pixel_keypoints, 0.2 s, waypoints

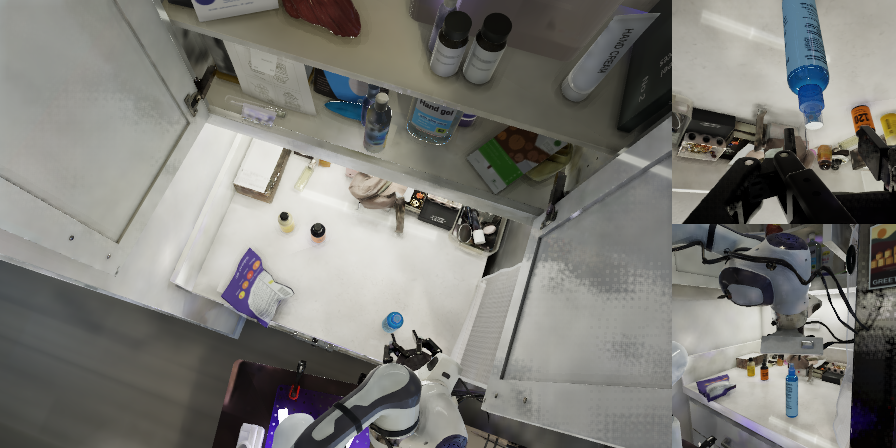R 168 280 1162, -11 -38 92, -99 14 -6, 49. Camera 1433, 0 -30 -95

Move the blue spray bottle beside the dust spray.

R581716501584665501554672501
